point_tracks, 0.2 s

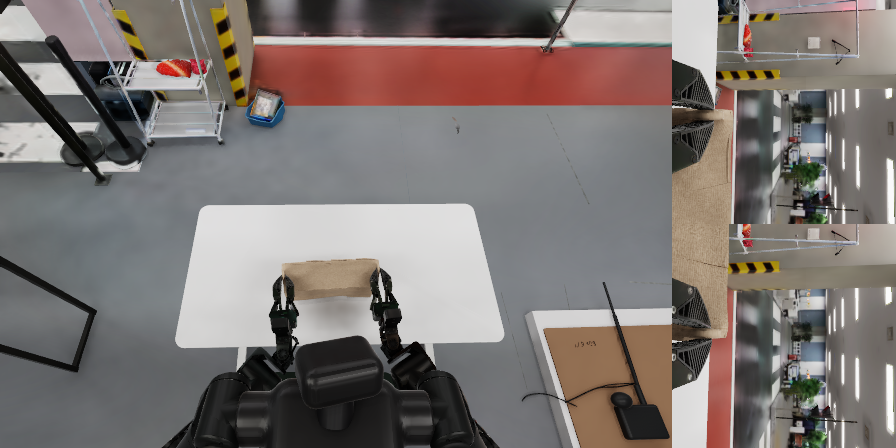R 146 163 1254, -9 -85 51, 100 -6 7, 9. L -176 184 1233, -8 -85 52, 100 -6 6, 9. Camera 1353, 3 -50 -87
0: (384.1, 305.6, 1.193)
1: (374.4, 271.9, 1.254)
2: (382.9, 271.3, 1.255)
10: (283.9, 313.6, 1.171)
11: (287.9, 278.3, 1.233)
12: (279.2, 279.0, 1.232)

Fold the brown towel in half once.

0: (382.6, 295.4, 1.208)
1: (374.3, 263.1, 1.273)
2: (380.0, 262.7, 1.274)
10: (283.4, 302.8, 1.186)
11: (286.1, 269.1, 1.252)
12: (280.2, 269.5, 1.251)
